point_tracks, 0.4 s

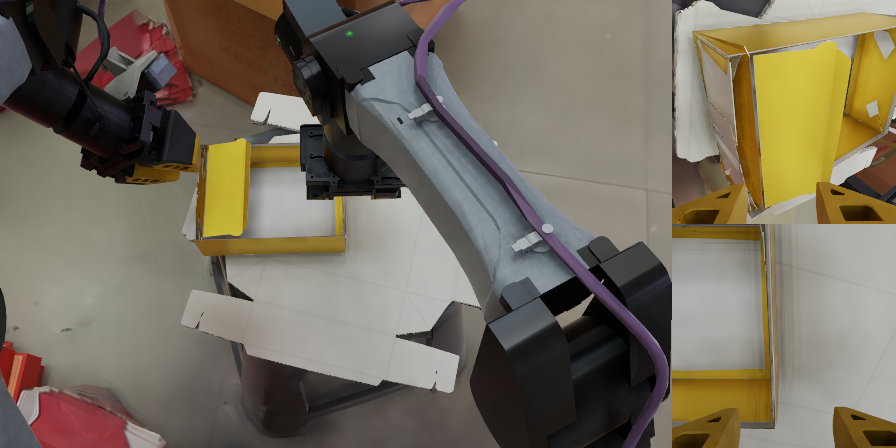R 17 -38 657, -1 32 95, 100 -2 1, 37. L -167 -63 662, 59 35 73, 80 -24 -55, 26. Camera 700, 0 -34 -94
0: (355.7, 137.2, 0.543)
1: (324.8, 188.9, 0.657)
2: (378.5, 188.1, 0.657)
10: (81.3, 112.1, 0.575)
11: (195.7, 159.2, 0.650)
12: (167.0, 171.6, 0.675)

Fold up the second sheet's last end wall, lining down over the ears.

0: (434.9, 173.3, 0.513)
1: (381.9, 210.0, 0.628)
2: (444.2, 211.5, 0.630)
10: (89.6, 103.0, 0.559)
11: (192.8, 161.9, 0.647)
12: (153.3, 172.5, 0.666)
